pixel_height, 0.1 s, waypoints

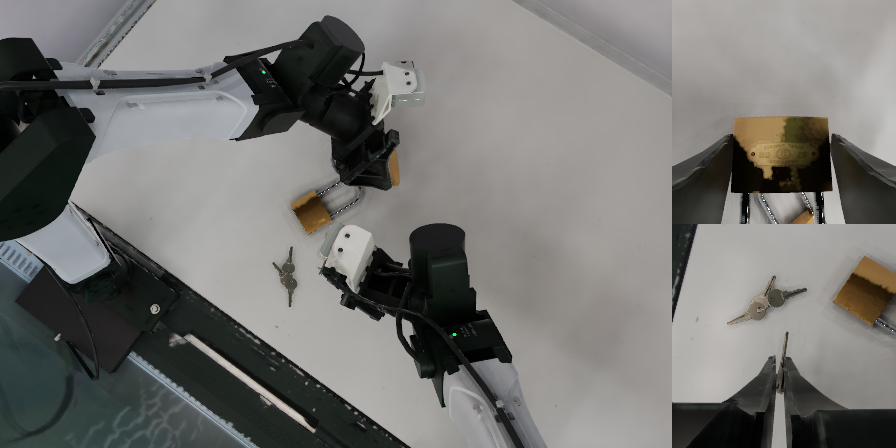R 6 669 50, -79 54 31, 40 7 91, 3. L 73 667 216, 81 56 -20, 4 -38 -92, 67. Camera 749, 1 98 18, 100 -1 0

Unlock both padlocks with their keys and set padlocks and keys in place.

R355251111532495510497 L366163117472508506458
